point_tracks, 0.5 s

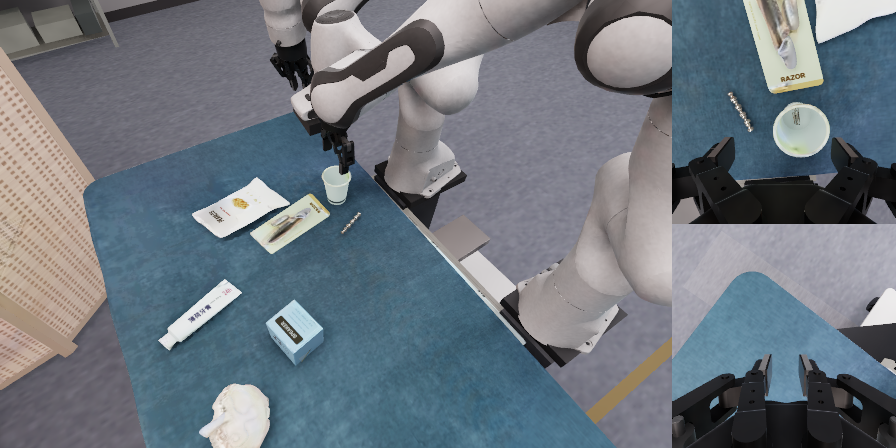R -98 -379 1032, 9 43 90, 93 29 -23, 26. L -1 -155 910, 0 61 79, -43 -71 55, 85. Camera 795, 0 -61 -79
0: (291.2, 47.1, 0.924)
1: (292.3, 82.8, 1.037)
2: (307.5, 86.3, 1.027)
10: (335.2, 117.5, 0.815)
11: (326.2, 146.2, 0.939)
12: (345.2, 173.1, 0.881)

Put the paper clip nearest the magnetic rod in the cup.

done
